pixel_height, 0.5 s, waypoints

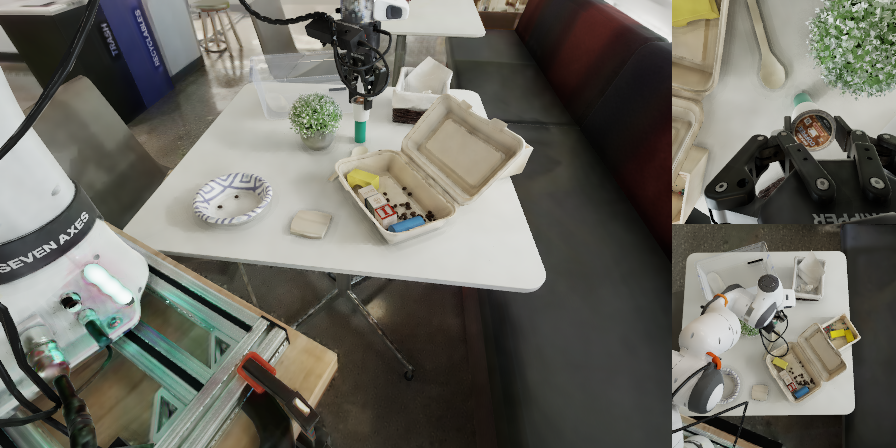R 51 337 744, 1 100 0, -65 1 76, 48. Camera 441, -1 70 71, 100 2 0

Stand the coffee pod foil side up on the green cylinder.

R360102104500499500517
